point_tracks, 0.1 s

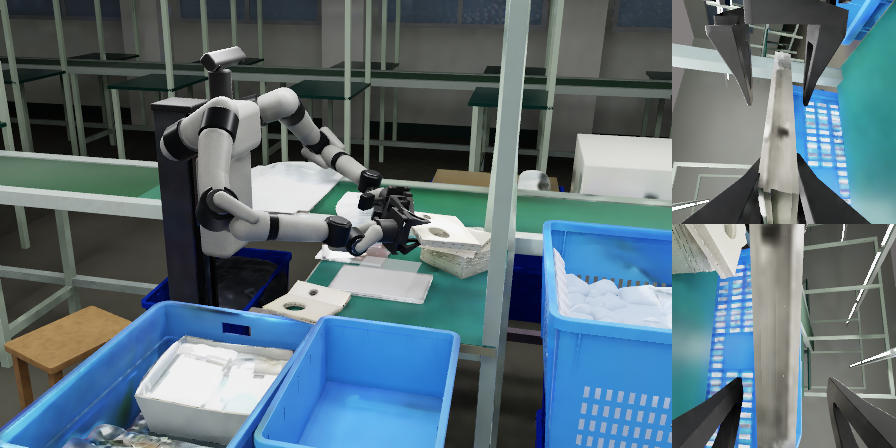R 218 19 1764, 90 1 44, 20 -90 -38, 52. L 194 -18 1847, 39 44 -81, -22 90 39, 16. Camera 812, 0 -94 -34
0: (381.5, 231.0, 1.711)
1: (419.5, 244.3, 1.777)
2: (426.7, 218.3, 1.750)
10: (389.2, 198.3, 1.944)
11: (408.0, 223.3, 1.854)
12: (411.5, 211.0, 1.841)

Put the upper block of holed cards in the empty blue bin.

0: (381.5, 230.9, 1.711)
1: (419.5, 244.5, 1.778)
2: (426.7, 218.1, 1.750)
10: (389.6, 197.6, 1.944)
11: (409.4, 219.8, 1.851)
12: (411.3, 212.9, 1.843)
